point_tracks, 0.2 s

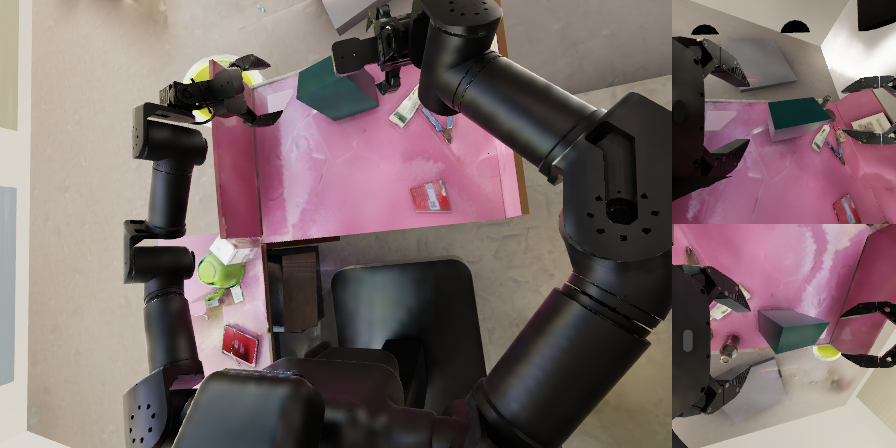R 88 -367 688, -12 -32 94, -23 -91 -34, 100. L -148 -337 777, 63 -41 66, 23 91 34, 100. Camera 853, -35 -1 -94
0: (391.0, 46.4, 0.575)
1: (380.5, 87.3, 0.708)
2: (370.4, 27.9, 0.667)
10: (236.7, 95.9, 0.698)
11: (283.9, 114.0, 0.798)
12: (269.7, 63.3, 0.757)

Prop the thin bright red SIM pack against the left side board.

0: (390.2, 45.2, 0.572)
1: (379.6, 86.3, 0.705)
2: (369.4, 26.8, 0.665)
10: (235.7, 95.6, 0.696)
11: (283.3, 113.8, 0.795)
12: (268.9, 62.8, 0.754)
